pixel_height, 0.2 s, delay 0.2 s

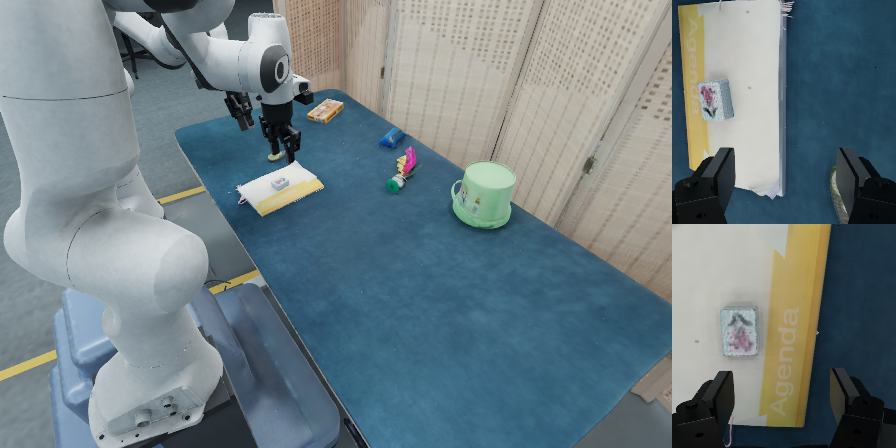R -145 547 864, 0 100 0, 71 0 -70, 52. L -266 545 1021, 31 87 -39, -54 50 68, 52. Camera 692, -1 68 73, 100 1 0

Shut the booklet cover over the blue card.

done
